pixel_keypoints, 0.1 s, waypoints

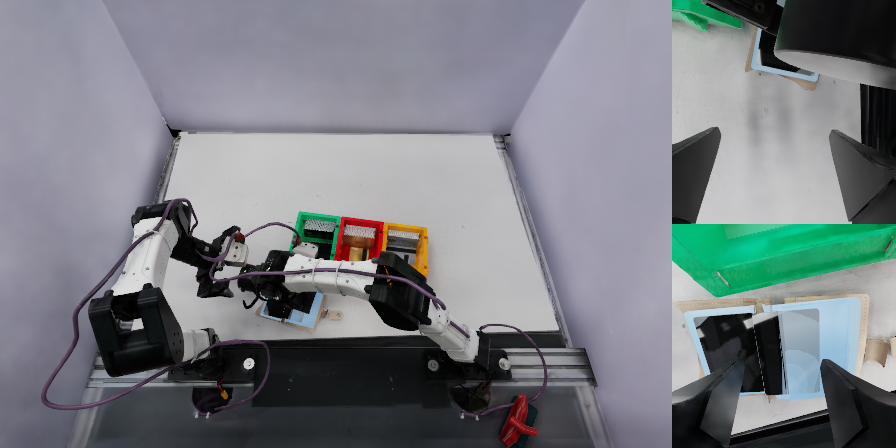R -107 191 954, 12 14 98, 94 30 -16, 62. L -242 121 883, 67 41 62, -4 86 -52, 90. Camera 957, 1 -52 -86

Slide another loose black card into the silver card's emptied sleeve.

R447611484444599487476616485 L353550501395607502403547498
